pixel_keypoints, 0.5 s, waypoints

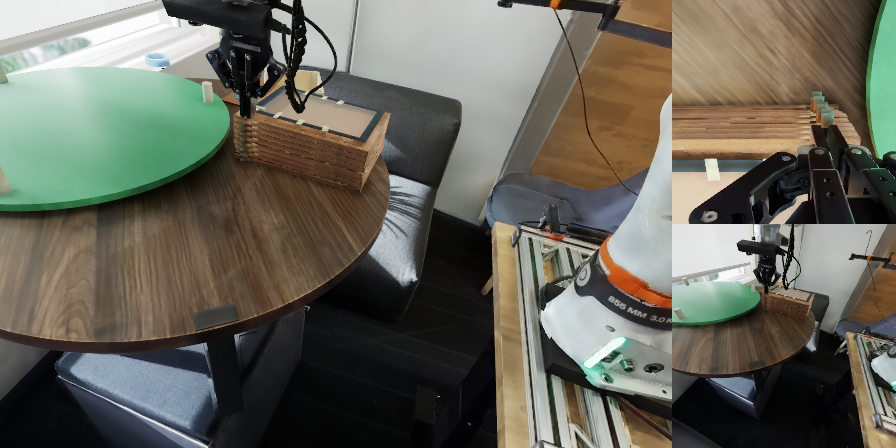R -148 -194 638, -12 76 64, -94 -30 18, 8. Camera 391, 12 -76 -65

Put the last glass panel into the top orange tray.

R406219507415335507405331505
